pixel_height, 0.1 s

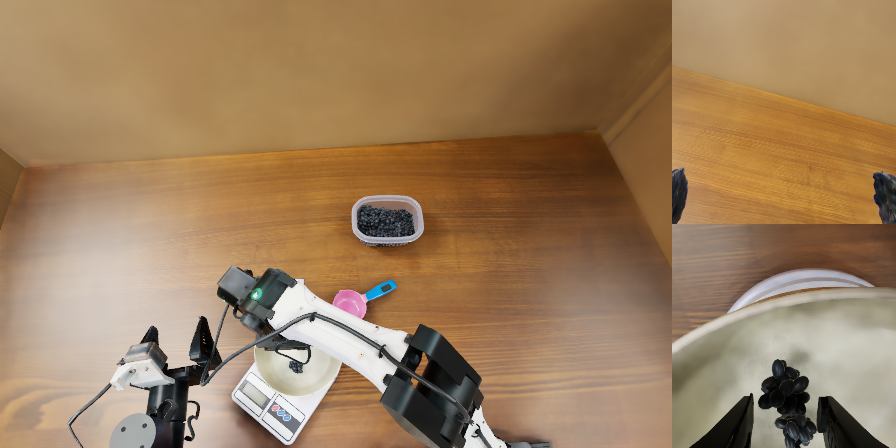R -93 775 162, 2 100 -1, 100 -2 2, 28. L -274 670 156, -10 8 99, 96 -25 11, 88. Camera 865, -1 88 47, 100 1 0

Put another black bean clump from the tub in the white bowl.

R287334103502500504508 L178329195500500500500
